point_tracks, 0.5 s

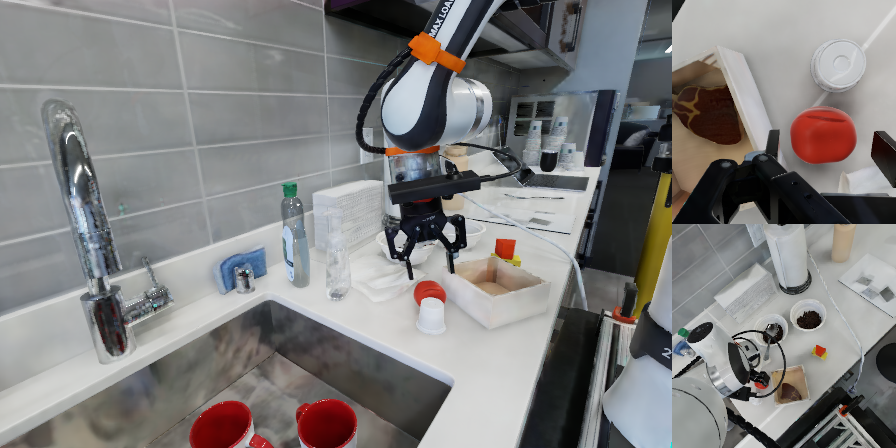R 175 91 596, 18 98 12, -98 17 10, 66. Camera 353, -4 -95 -31
0: (420.8, 209.3, 0.582)
1: (454.5, 269.4, 0.591)
2: (407.4, 276.8, 0.600)

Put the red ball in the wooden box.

0: (423.4, 209.8, 0.580)
1: (457.1, 270.5, 0.591)
2: (406.3, 276.6, 0.603)
